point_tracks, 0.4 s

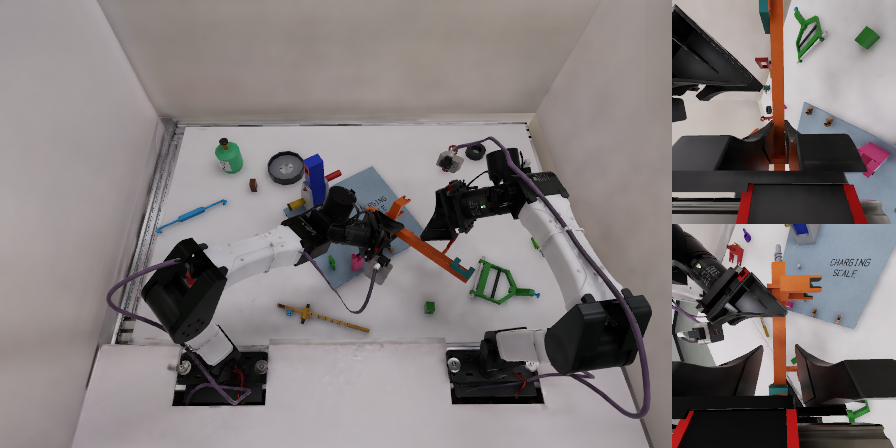R 199 12 839, -78 16 61, 55 -30 78, 50. L 138 16 881, 93 17 32, -33 77 54, 16. Camera 950, -1 -50 -87
0: (486.8, 220.3, 0.766)
1: (423.6, 234.8, 0.812)
2: (435.5, 224.5, 0.866)
10: (348.2, 221.7, 0.842)
11: (394.5, 237.1, 0.890)
12: (401.1, 224.7, 0.871)

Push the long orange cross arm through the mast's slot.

0: (475.4, 220.5, 0.780)
1: (413.7, 233.4, 0.828)
2: (426.7, 223.2, 0.882)
10: (348.1, 221.6, 0.842)
11: (395.9, 234.3, 0.886)
12: (399.6, 227.5, 0.875)
